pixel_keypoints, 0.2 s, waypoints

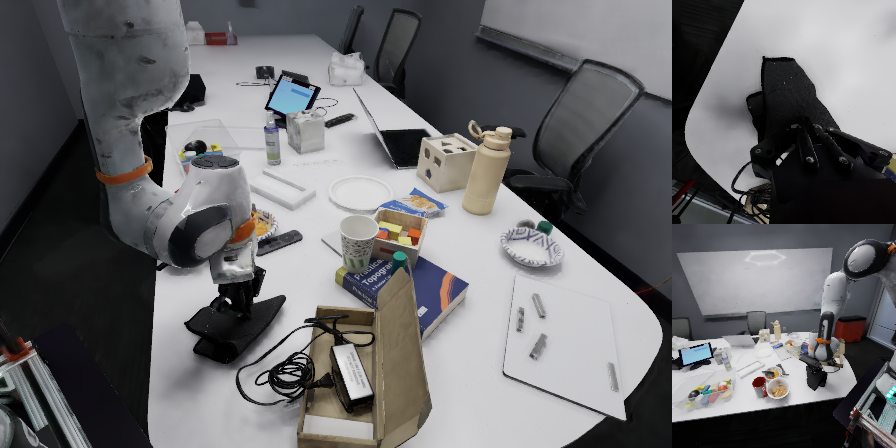R -187 183 751, -3 81 59, 53 -49 69, 9. Camera 634, 3 -81 -59

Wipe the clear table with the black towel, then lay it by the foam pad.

R422556545425623545431614536
